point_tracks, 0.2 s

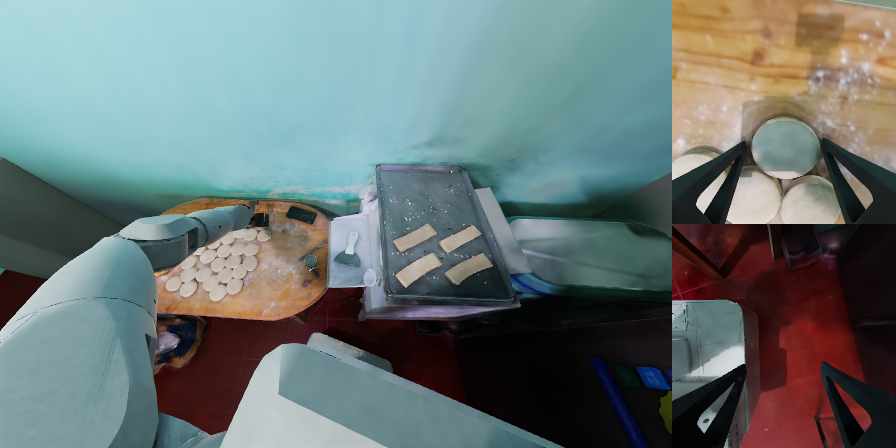R 404 818 857, 12 21 97, 94 28 -18, 89. L -407 -2 1077, -2 20 98, 100 -7 3, 89. Base. Head 18 58. Camera 925, -1 -53 -85
0: (442.1, 440.1, 0.741)
1: (418.1, 411.1, 0.867)
2: (444.5, 422.8, 0.847)
10: (250.7, 218.5, 0.960)
11: (269.9, 223.0, 1.079)
12: (249.3, 224.4, 1.075)
base: (0.000, 0.000, 0.000)
head: (0.314, 1.017)

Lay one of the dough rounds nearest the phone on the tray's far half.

0: (442.0, 440.1, 0.741)
1: (418.1, 411.1, 0.867)
2: (444.5, 422.8, 0.848)
10: (250.8, 218.5, 0.960)
11: (268.0, 223.1, 1.079)
12: (251.4, 224.2, 1.076)
base: (0.000, 0.000, 0.001)
head: (0.313, 1.019)
